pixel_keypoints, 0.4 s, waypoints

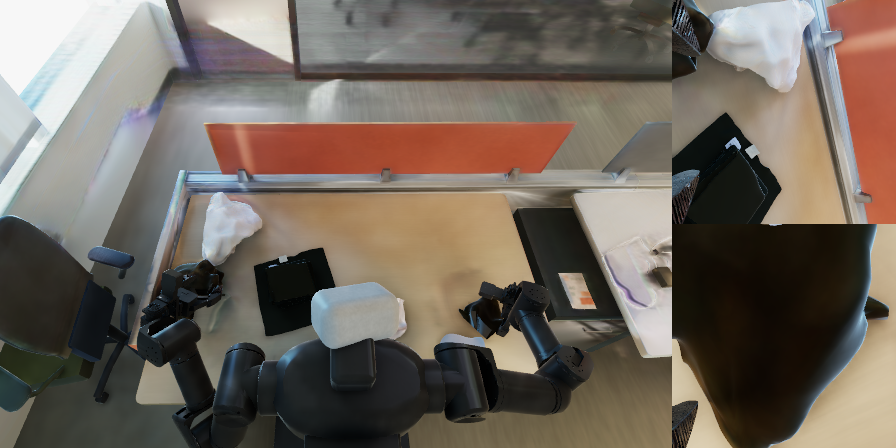R 626 373 1380, 5 56 83, 44 -76 48, 92. L -417 187 1203, 31 -32 89, 92 33 -20, 92. Camera 1366, 1 -55 -83

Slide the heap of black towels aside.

R667623506652660505659622506
